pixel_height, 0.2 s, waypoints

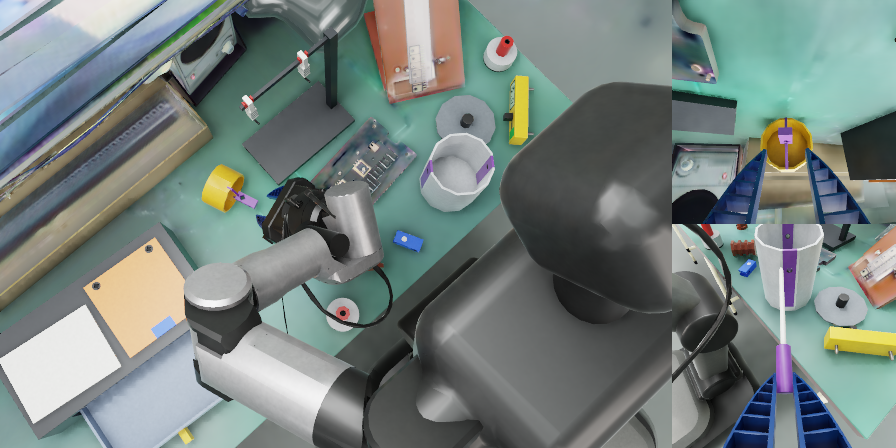R 464 1085 326, -77 64 -7, -9 1 100, 14. L -129 1121 253, -57 77 28, -45 0 -90, 37. Camera 1202, 0 98 19, 100 0 0

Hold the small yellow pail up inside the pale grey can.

R592159101501501499486 L266206080500500500501
